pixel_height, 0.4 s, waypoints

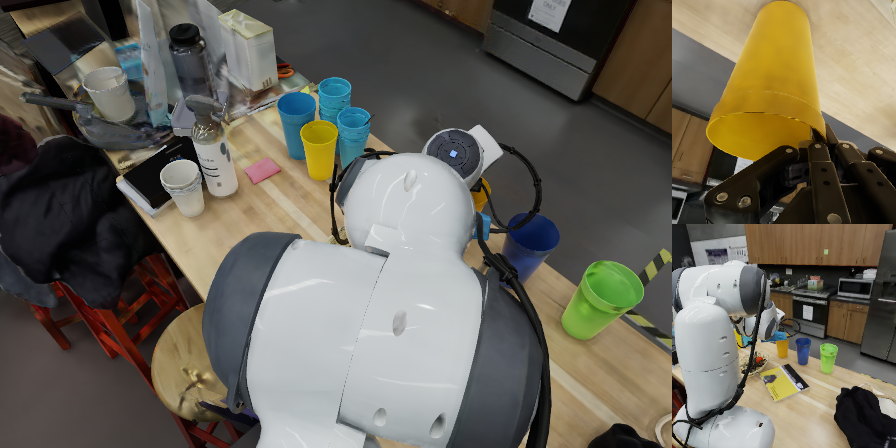R 212 678 644, 19 79 58, -97 7 23, 5. Camera 821, 0 78 63, 100 0 0

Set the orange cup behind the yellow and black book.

R444187142500500500518
